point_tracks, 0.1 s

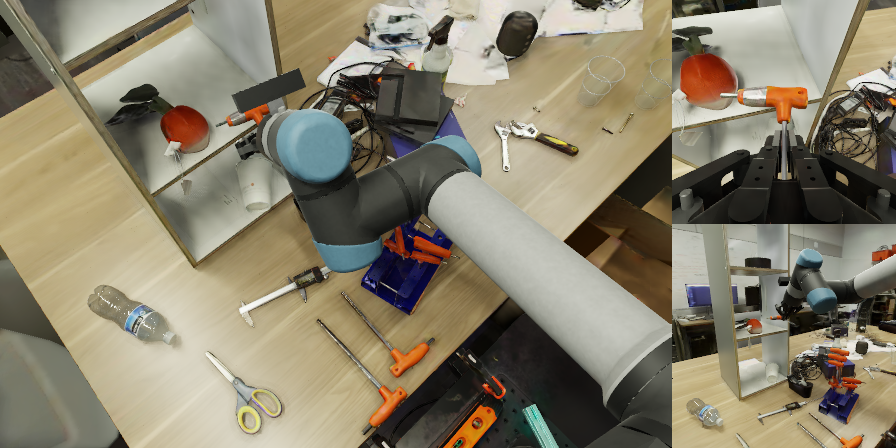R -106 -144 798, -30 -22 93, 89 -42 19, 5. Camera 1048, -2 -46 -89
0: (284.6, 137.3, 0.687)
1: (261.8, 136.0, 0.796)
2: (276.2, 129.9, 0.800)

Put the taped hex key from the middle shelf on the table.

0: (256.2, 173.1, 0.693)
1: (238.9, 168.5, 0.803)
2: (250.4, 163.5, 0.807)
